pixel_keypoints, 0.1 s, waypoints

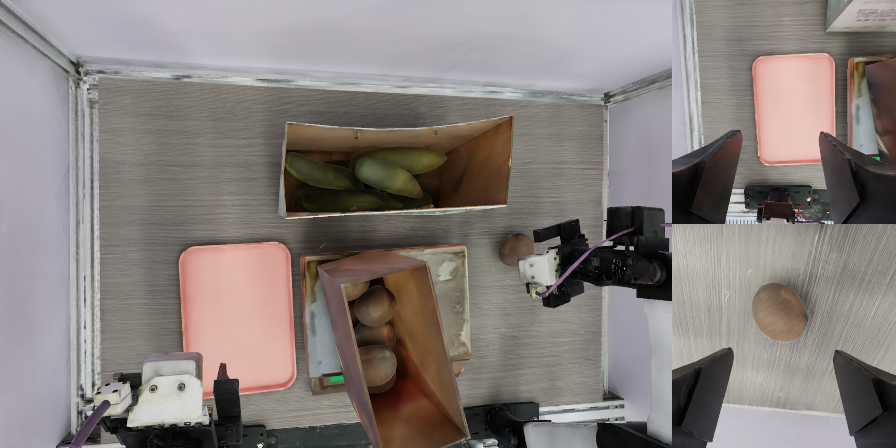R 398 62 788, -44 0 90, -18 -98 -8, 83. L -162 165 453, -12 -67 73, 99 0 17, 65. Camera 852, 17 1 -99

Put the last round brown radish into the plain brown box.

R768548530710585525702505530 L336885500396718501312725500
